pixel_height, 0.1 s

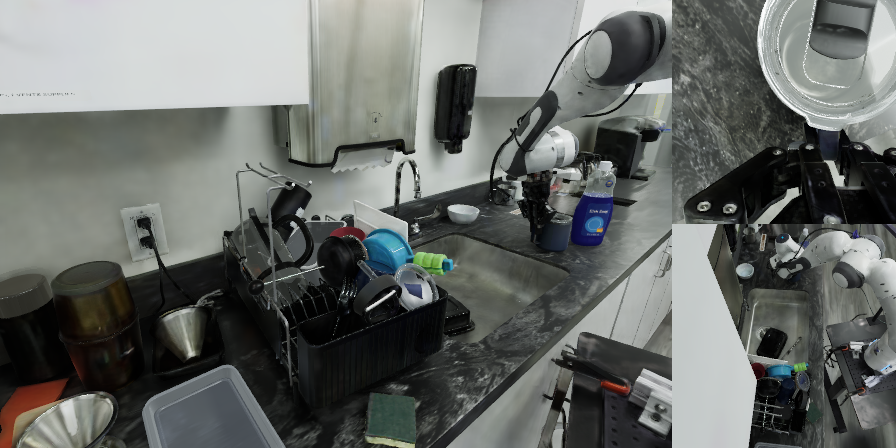R 620 401 1015, 21 98 4, 23 -1 -97, 15. Camera 622, 0 35 94, 100 1 0

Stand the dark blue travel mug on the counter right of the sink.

R536229222501500500537
